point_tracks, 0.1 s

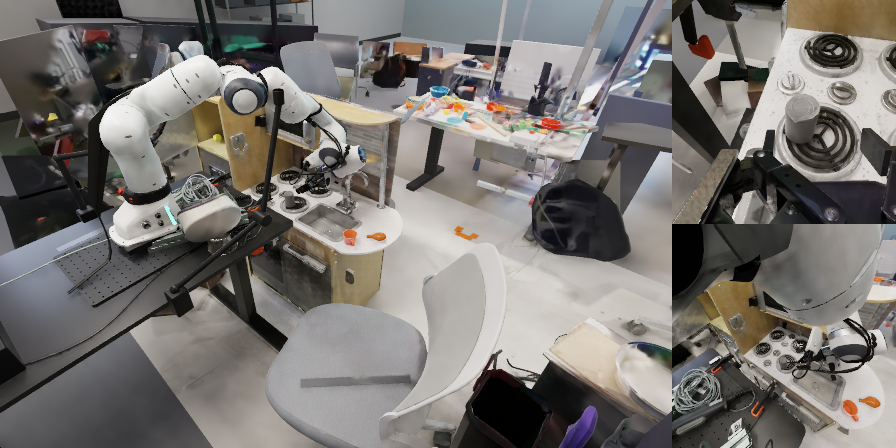R -147 -159 1516, -73 27 63, 44 -53 73, 76. Camera 903, 1 -80 -60
0: (321.4, 177.1, 1.440)
1: (296.0, 192.2, 1.481)
2: (307.3, 182.0, 1.551)

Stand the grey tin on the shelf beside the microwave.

0: (321.5, 183.4, 1.450)
1: (295.9, 197.9, 1.489)
2: (306.9, 187.3, 1.559)
